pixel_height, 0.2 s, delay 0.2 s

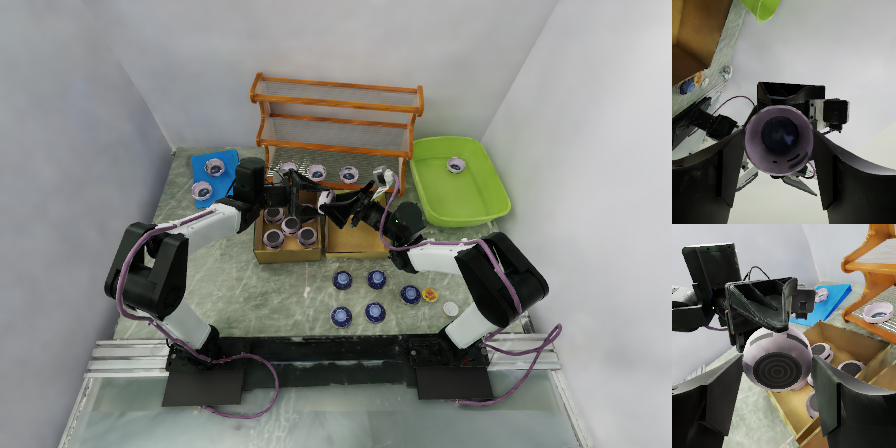R 2 624 455, -83 -19 53, 40 47 79, 64. L -20 632 464, 93 24 27, 9 -87 48, 64. Camera 854, 2 85 53, 100 -2 0

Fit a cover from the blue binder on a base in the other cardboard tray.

R333202230501500501486 L320200220499500500523
